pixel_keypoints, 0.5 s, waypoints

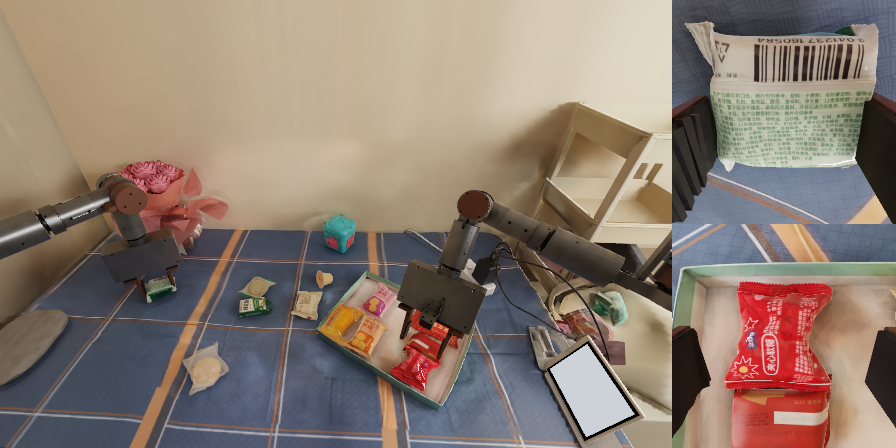R 172 233 635, -28 94 18, -82 -33 46, 69. L -451 156 812, 0 82 58, 87 -28 40, 57. Base. Camera 639, 1 -82 -58

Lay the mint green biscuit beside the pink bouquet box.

R606593501608693498565657503 L309542508344585510305605503 B500500500
